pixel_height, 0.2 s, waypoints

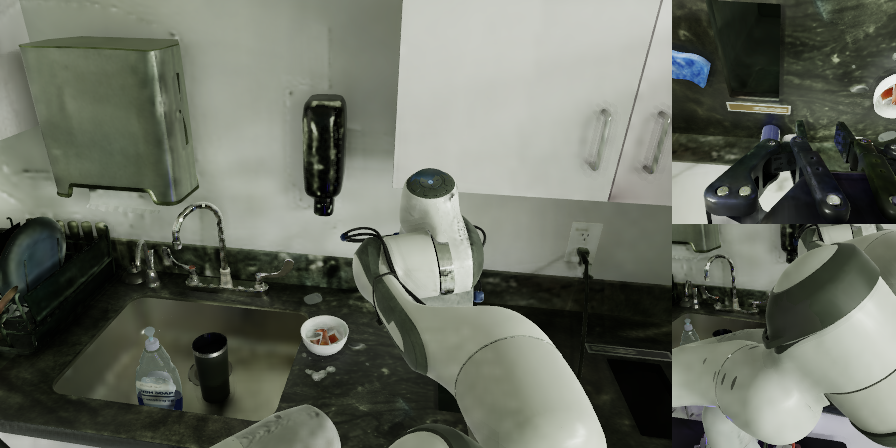R 170 577 821, 10 89 44, -99 3 16, 34. Camera 835, 0 45 89, 100 0 0

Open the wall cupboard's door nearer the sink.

R455273329516505499500
